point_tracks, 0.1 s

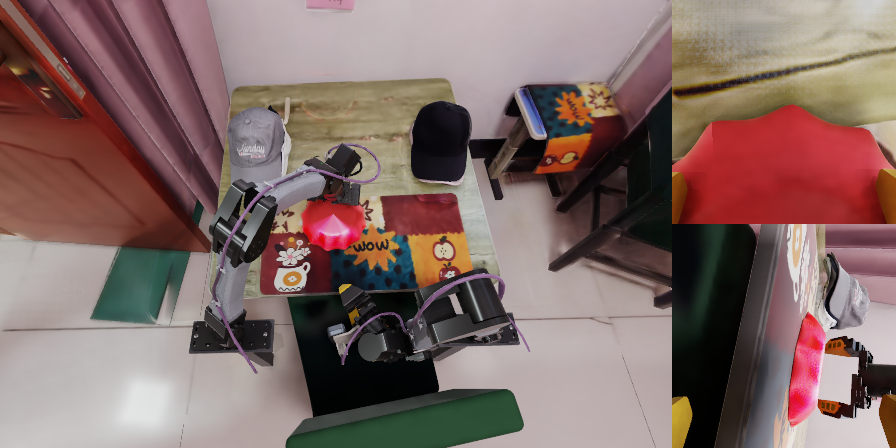R 28 194 936, -59 -54 60, -20 -62 -76, 92. L -2 -85 1066, 8 8 99, 99 9 -9, 92. Camera 951, -2 -46 -89
0: (377.4, 332.4, 0.865)
1: (350.5, 308.5, 0.979)
2: (342.7, 288.4, 0.894)
10: (331.3, 188.1, 0.947)
11: (354.2, 196.9, 1.061)
12: (316.4, 193.6, 1.071)

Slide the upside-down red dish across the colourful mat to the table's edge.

0: (379.3, 332.1, 0.866)
1: (350.9, 308.8, 0.979)
2: (343.7, 288.8, 0.893)
10: (329.0, 202.5, 0.935)
11: (350.9, 213.6, 1.050)
12: (312.4, 210.2, 1.056)
